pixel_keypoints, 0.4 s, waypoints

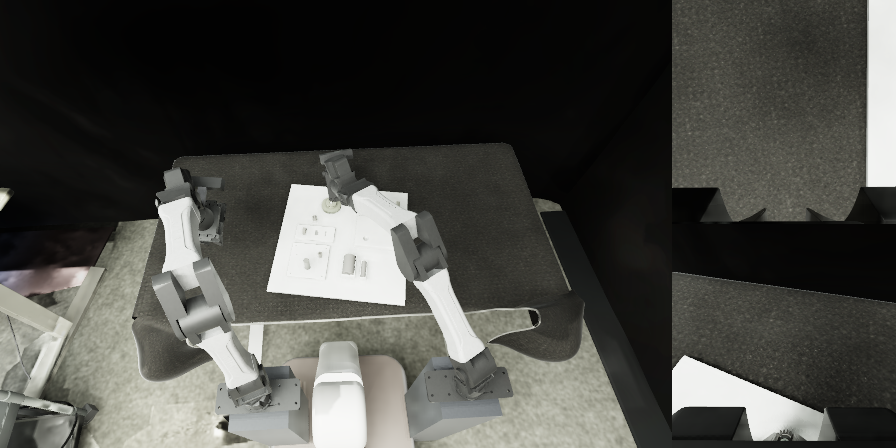R 0 -99 1213, -20 -28 94, 97 -22 14, 13. L -320 50 1003, 6 20 98, 100 6 -7, 33. Camera 996, -3 -55 -84

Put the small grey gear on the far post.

R513460503497454501503451501 L360517500389529500369527500
